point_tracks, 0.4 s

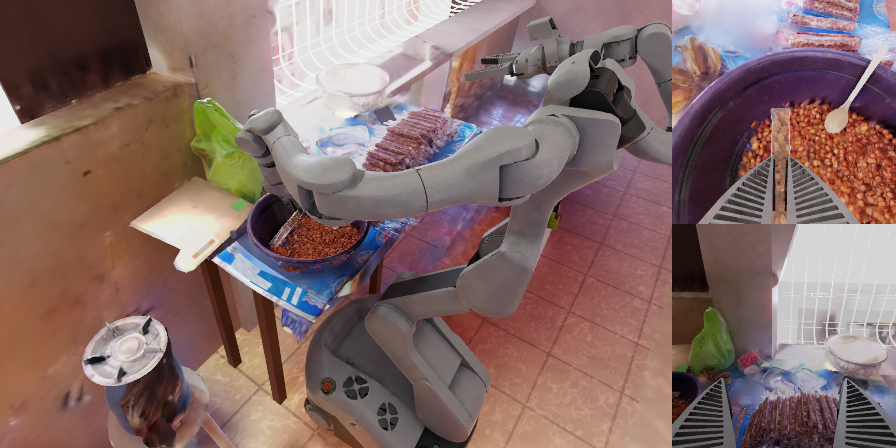R 390 -430 1227, -78 -7 63, 55 -56 62, 119. L -108 -43 1278, 20 48 85, 89 26 -36, 11. Camera 916, 0 -75 -66
0: (521.8, 61.7, 1.152)
1: (467.6, 77.6, 1.184)
2: (485.3, 60.5, 1.270)
10: (286.0, 185.8, 1.176)
11: (303.2, 210.3, 1.272)
12: (293.9, 207.6, 1.283)

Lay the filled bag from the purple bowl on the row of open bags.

10: (298.3, 160.7, 1.155)
11: (313.8, 185.8, 1.255)
12: (304.2, 185.5, 1.262)
